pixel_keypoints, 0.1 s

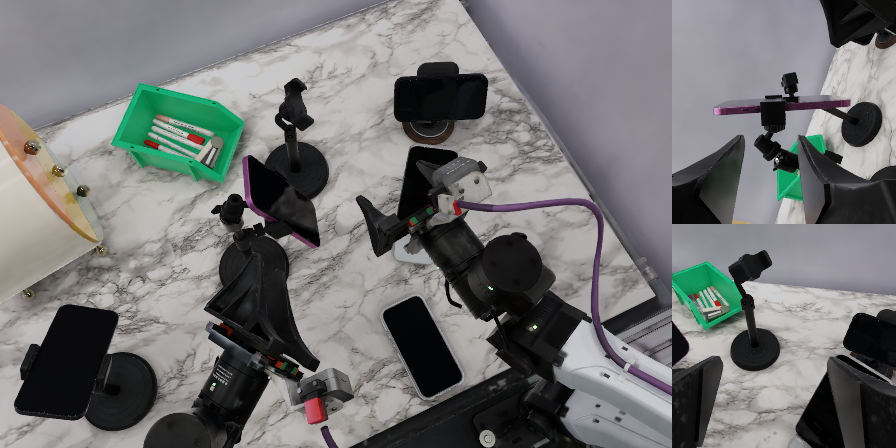R 74 -50 680, -54 -79 30, 84 -51 17, 89. L -74 56 596, 48 -85 21, 45 44 78, 43. Camera 853, 1 -34 -94

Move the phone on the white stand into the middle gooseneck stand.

R611564527541447528625418514 L378722500450591503417558497
